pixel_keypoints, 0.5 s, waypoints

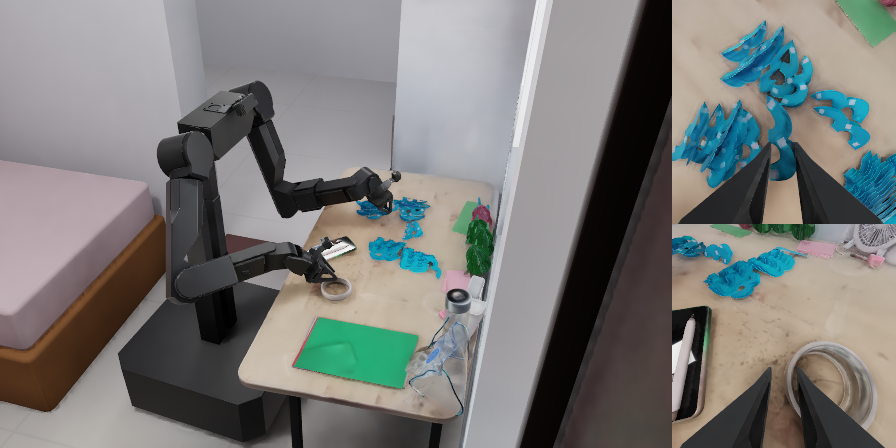R -12 157 1862, 77 38 51, 25 55 -79, 29. L 181 -54 2129, 44 59 68, 50 47 -73, 26. Camera 1216, 0 -83 -56

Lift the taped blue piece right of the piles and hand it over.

R465551503494562504499580500 L532434501548477488548469487
